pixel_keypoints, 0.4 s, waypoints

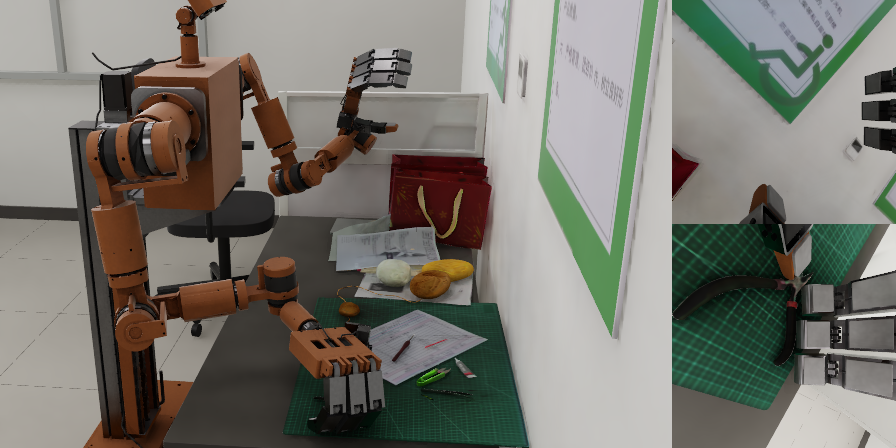R 40 368 1498, 0 90 43, 41 -39 83, 18, tips -137 -59 123, -122 -82 114, -97 -107 112, -73 -131 106. L 168 -316 2195, 92 38 6, 37 -85 -38, 121, tips -131 38 143, -217 178 107, -191 209 105, -162 233 93. Camera 866, 0 -94 -34

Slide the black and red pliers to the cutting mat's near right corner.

R519712501514798502521784499t500501501i500500500m500500500r500500500 L521303501571294501550363501t500500500i501499501m501499501r500500500
